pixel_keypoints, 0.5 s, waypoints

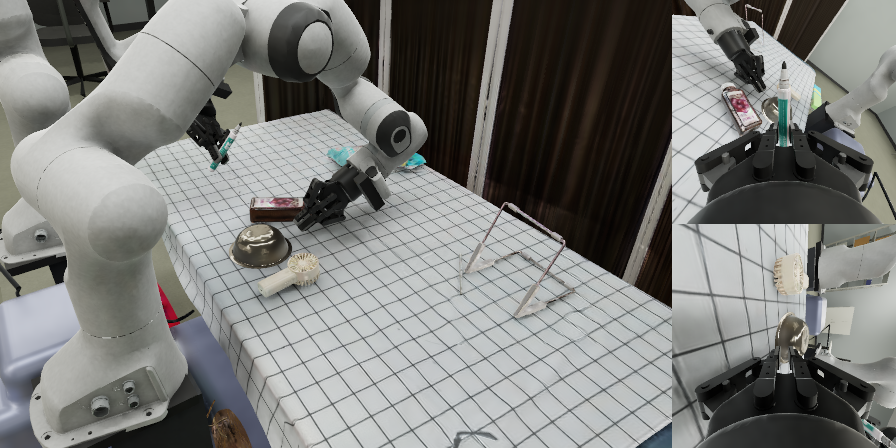R -69 -7 1133, -76 64 -7, -44 -60 -67, 14. L -260 -154 1156, 45 84 -31, -53 -3 -85, 15. Camera 653, 0 -84 -54

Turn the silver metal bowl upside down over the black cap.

R522400481484462483476444479 L375355463393415458402415446
